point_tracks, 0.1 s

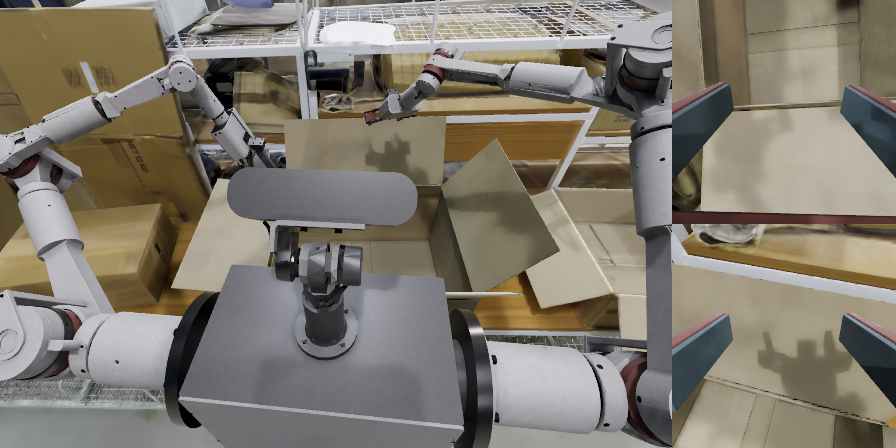R 138 -302 1006, -15 -7 99, 97 -18 13, 78. L -172 -113 891, 41 61 68, -9 77 -63, 77. Base. Head 0 47. Camera 981, -3 -71 -70
0: (396.5, 109.4, 0.888)
1: (367.1, 122.4, 1.000)
2: (399.3, 117.7, 1.013)
10: (241.3, 144.6, 0.810)
11: (265.1, 193.6, 0.860)
12: (273.1, 167.6, 0.922)
base: (0.000, 0.000, 0.000)
head: (0.000, 0.819)

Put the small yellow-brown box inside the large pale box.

0: (397.3, 107.1, 0.876)
1: (367.4, 120.5, 0.988)
2: (400.1, 115.7, 1.001)
10: (241.3, 144.6, 0.810)
11: (265.0, 193.8, 0.860)
12: (273.1, 167.6, 0.922)
head: (0.000, 0.817)
